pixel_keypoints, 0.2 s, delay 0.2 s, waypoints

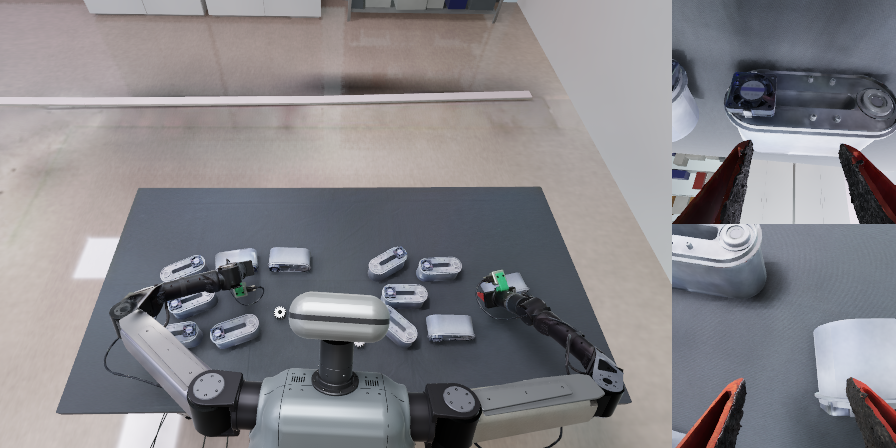R 524 238 1319, -16 -7 98, 97 -19 15, 58. L -343 150 1354, -14 -2 99, -98 18 -13, 57. Camera 1303, 2 -57 -82

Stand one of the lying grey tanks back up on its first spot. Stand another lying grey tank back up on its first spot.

R679621497646612497669603498 L405573501396569501421562501
